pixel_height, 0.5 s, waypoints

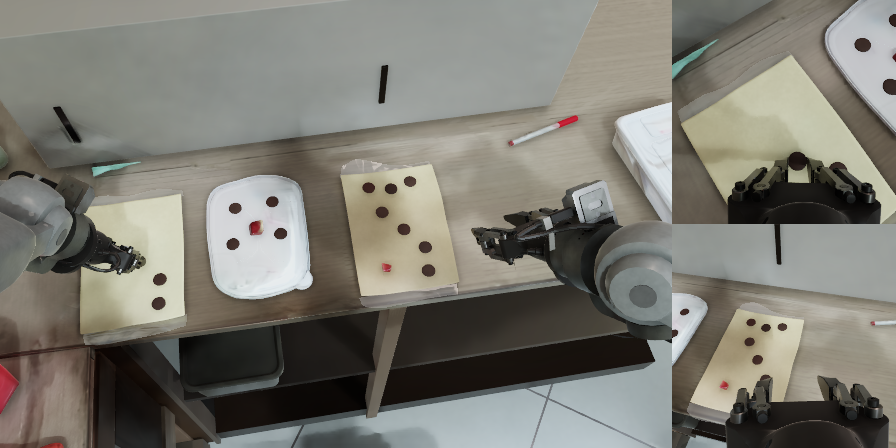R 219 761 418, -26 77 58, 92 0 40, 53. L -321 898 431, 15 94 30, 90 -1 -43, 23. Camera 916, 0 88 48, 100 0 0

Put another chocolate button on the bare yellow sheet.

R492226154500501500501 L135259016500501501508
